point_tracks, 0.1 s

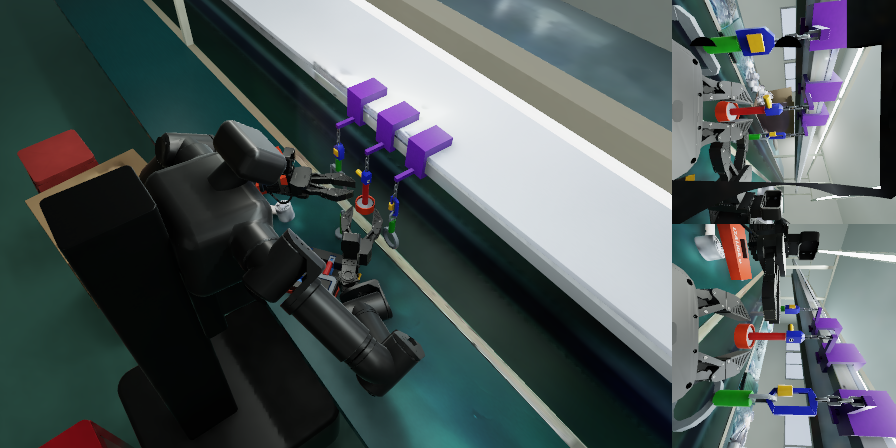R 81 -37 1486, 15 -77 62, 99 10 -12, 62. L 42 -104 1472, 98 14 -14, -20 79 -58, 31. Camera 1292, -1 -65 -76
0: (358.4, 243.7, 1.411)
1: (349.8, 210.2, 1.491)
2: (377.3, 212.9, 1.481)
10: (310.6, 183.5, 1.489)
11: (348.8, 195.2, 1.457)
12: (351.9, 182.1, 1.487)

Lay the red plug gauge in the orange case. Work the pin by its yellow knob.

0: (355.4, 240.4, 1.381)
1: (351.9, 206.0, 1.457)
2: (372.3, 208.5, 1.448)
10: (305.1, 179.8, 1.502)
11: (341.7, 194.1, 1.468)
12: (345.8, 178.4, 1.484)
